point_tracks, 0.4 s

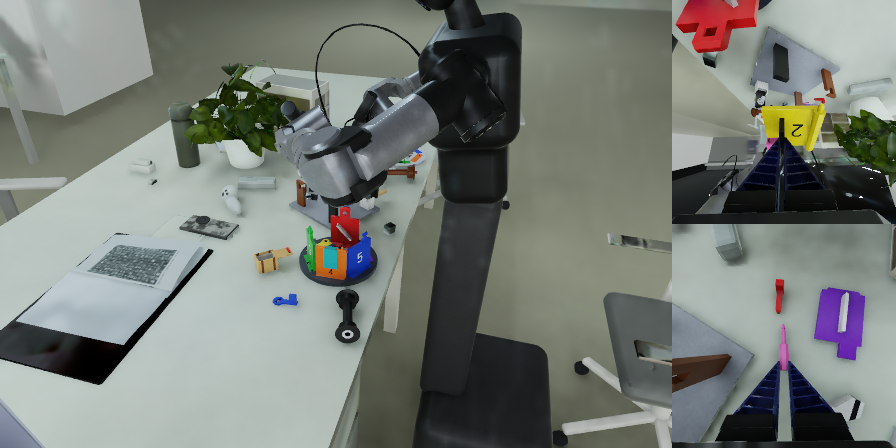R 14 -182 1757, -50 65 57, 24 -52 82, 13. L -12 -162 1404, 21 20 96, -95 -17 24, 7. Camera 834, 0 -84 -54
0: (358.3, 145.8, 1.689)
1: (339.0, 173.7, 1.743)
2: (341.3, 169.4, 1.770)
10: (321.4, 150.7, 1.289)
11: (327.0, 164.8, 1.407)
12: (336.3, 166.3, 1.400)

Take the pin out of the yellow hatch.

0: (358.3, 149.7, 1.696)
1: (339.1, 177.3, 1.751)
2: (341.3, 173.1, 1.778)
10: (321.4, 150.7, 1.289)
11: (328.2, 165.1, 1.406)
12: (335.1, 166.1, 1.401)
